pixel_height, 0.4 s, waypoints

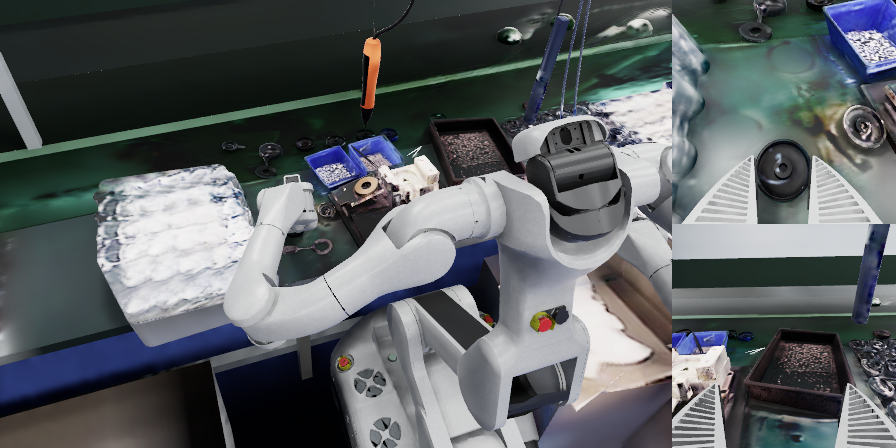R 467 906 1082, -30 36 88, 95 3 31, 119. L -116 1053 1049, -11 80 59, 98 0 18, 54. Camera 1081, 0 71 71, 100 0 0

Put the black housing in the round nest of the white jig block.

R519175175500500500499 L298209092505511501490
